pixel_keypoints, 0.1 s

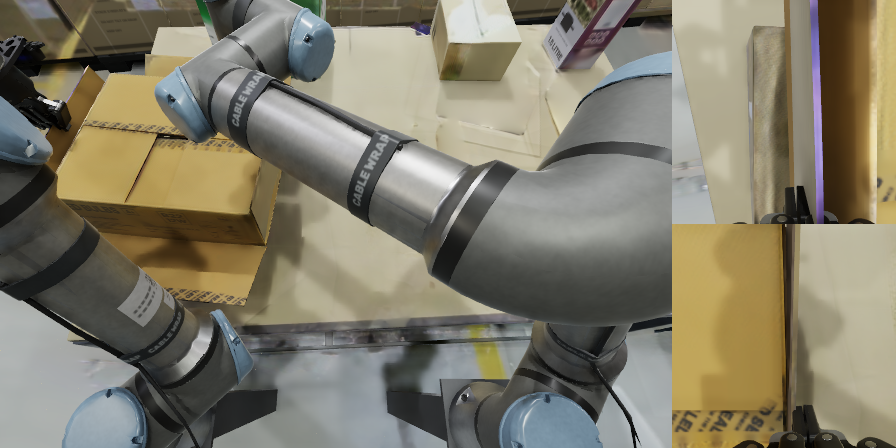R -139 -181 696, 0 44 90, 100 9 -4, 4. L -599 -203 749, 20 45 87, 97 0 -22, 4. Camera 900, 1 -44 -90

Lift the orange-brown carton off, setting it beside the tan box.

R433304495440372496448372496 L192304498248366499242367497
